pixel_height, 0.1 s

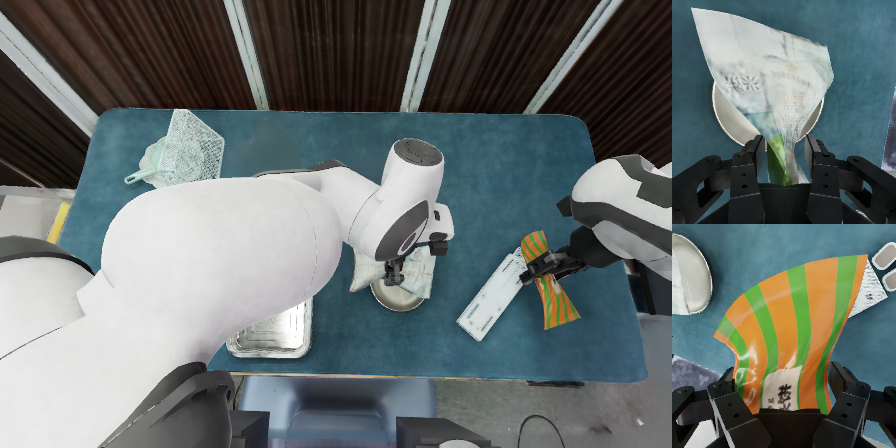R 391 688 160, -29 93 -21, 93 33 16, 71. L 108 746 187, -1 96 -28, -1 -28 -96, 36. Camera 831, 0 93 36, 100 0 0

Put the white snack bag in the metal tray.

R541276144500500500499 L381274089500509499501
